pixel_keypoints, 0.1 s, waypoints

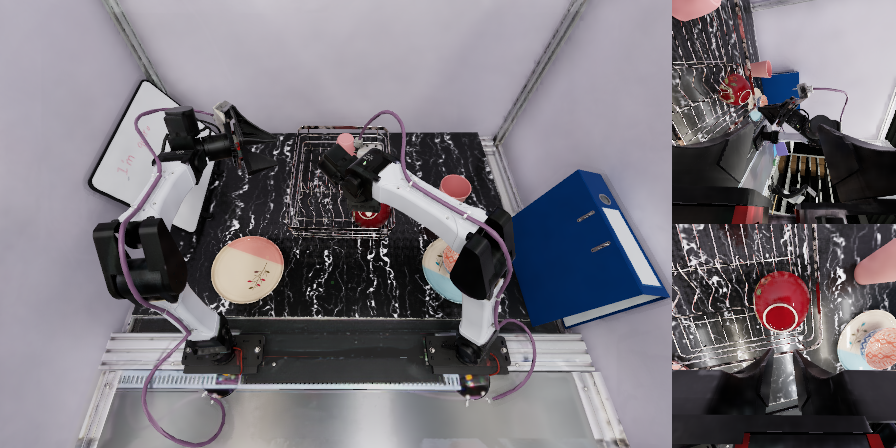R 80 -49 804, 22 -6 97, 97 9 -21, 27. L -155 -177 737, 91 -27 31, 17 -44 -88, 86. Camera 854, -1 -51 -86

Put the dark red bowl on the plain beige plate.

R522475508520473508539475505 L384404501435364497436412505
